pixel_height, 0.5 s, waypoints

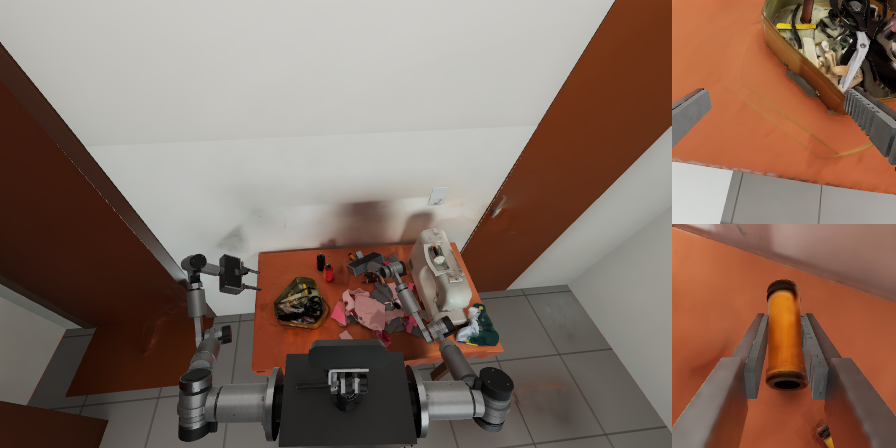R 98 1204 794, -36 66 66, 88 0 48, 18. L -343 1122 617, 66 73 18, 27 0 -96, 79. Camera 1274, 1 76 65, 100 -1 0

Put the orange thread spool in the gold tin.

R328258193501492501484 L258281152500500500501
